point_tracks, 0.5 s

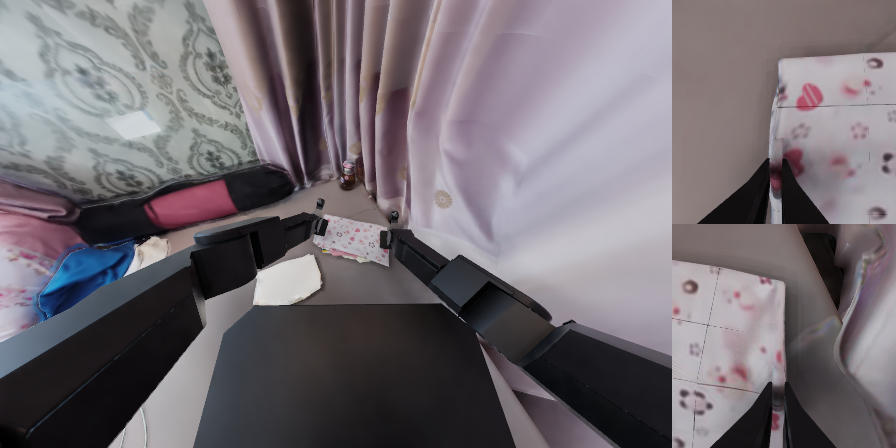R 218 74 778, 5 17 98, 100 5 -6, 8. L -78 15 814, 8 12 99, 95 28 -12, 8. Base. Camera 757, -1 -53 -85
0: (396.6, 239.0, 0.660)
1: (385.3, 241.6, 0.778)
2: (392.2, 242.0, 0.777)
10: (312.2, 223.9, 0.696)
11: (321.1, 228.3, 0.813)
12: (314.9, 226.5, 0.816)
base: (0.000, 0.000, 0.000)

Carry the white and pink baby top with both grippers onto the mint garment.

0: (396.4, 240.1, 0.663)
1: (383.3, 242.6, 0.782)
2: (394.0, 243.3, 0.780)
10: (311.2, 224.5, 0.700)
11: (321.6, 229.4, 0.816)
12: (312.1, 226.7, 0.821)
